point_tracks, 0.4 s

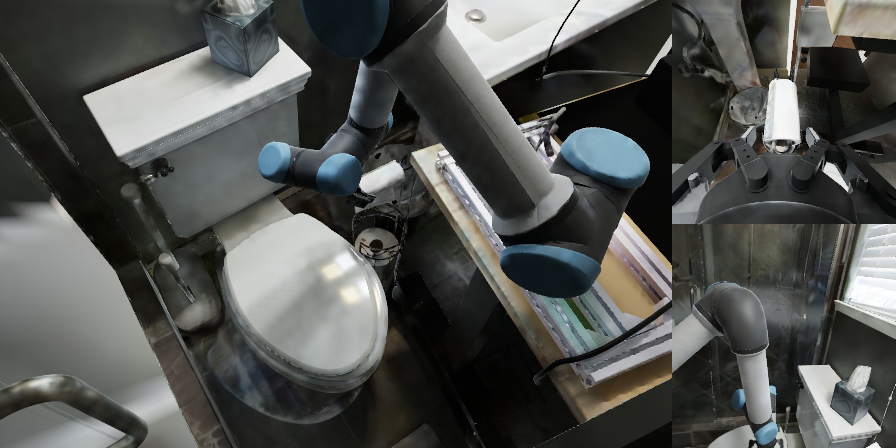R 59 -90 1146, 61 10 78, 49 73 -48, 78. Camera 1162, 0 -55 -84
0: (329.3, 177.0, 1.052)
1: (350.5, 171.8, 1.170)
2: (372.1, 200.4, 1.123)

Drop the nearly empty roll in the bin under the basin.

0: (332.3, 178.2, 1.057)
1: (357.0, 178.3, 1.165)
2: (370.1, 195.2, 1.137)
